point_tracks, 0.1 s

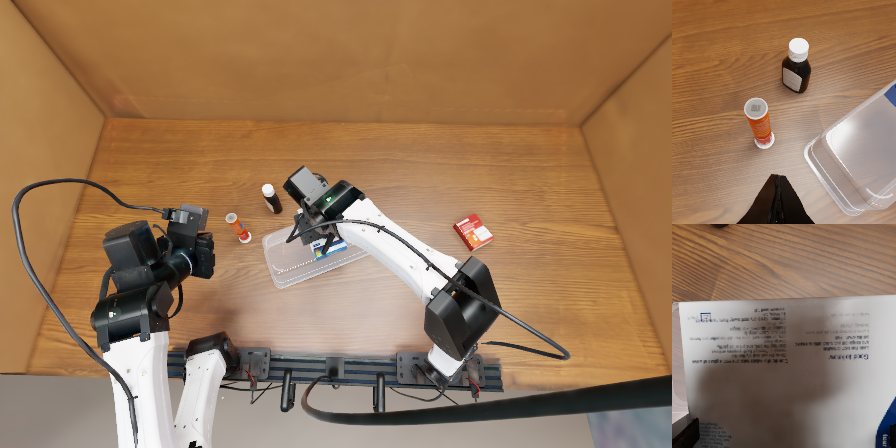R -35 3 774, -13 11 99, 92 -35 16, 69. L -259 28 666, 17 -38 91, 98 19 -10, 0. Camera 874, -2 -41 -91
0: (326.2, 219.4, 0.655)
1: (303.5, 232.2, 0.767)
2: (338.6, 218.8, 0.781)
10: (172.0, 267.6, 0.557)
11: (213.5, 238.9, 0.665)
12: (204.4, 237.0, 0.667)

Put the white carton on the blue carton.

0: (326.9, 221.4, 0.661)
1: (305.1, 233.9, 0.773)
2: (338.9, 221.7, 0.786)
10: (172.1, 267.6, 0.557)
11: (213.6, 239.0, 0.665)
12: (204.4, 237.0, 0.667)
